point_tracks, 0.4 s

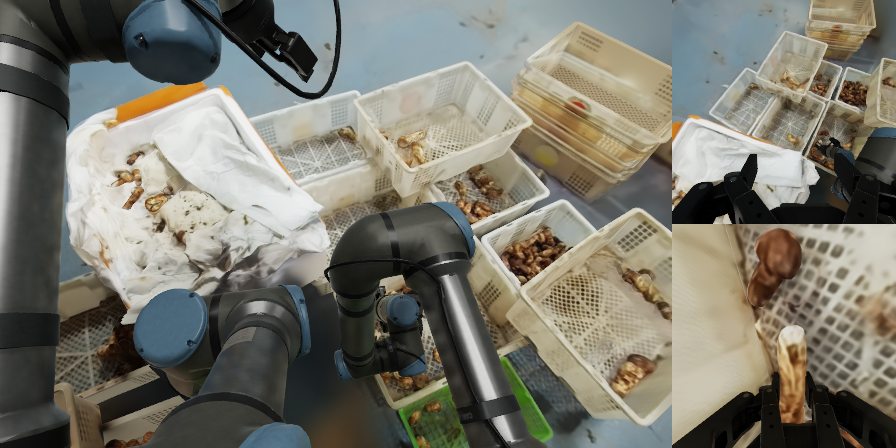R 137 269 1265, -6 21 98, 14 97 -20, 31. L -77 -243 611, 29 13 95, 79 52 -31, 88. Camera 1250, 0 -52 -85
0: (386.4, 309.0, 1.148)
1: (378.1, 301.0, 1.270)
2: (380.8, 317.3, 1.260)
10: (246.5, 14.9, 0.497)
11: (313.1, 78.7, 0.594)
12: (259.8, 50.7, 0.628)

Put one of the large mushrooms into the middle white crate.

0: (394.8, 299.1, 1.074)
1: (384.3, 292.0, 1.196)
2: (387.7, 309.1, 1.186)
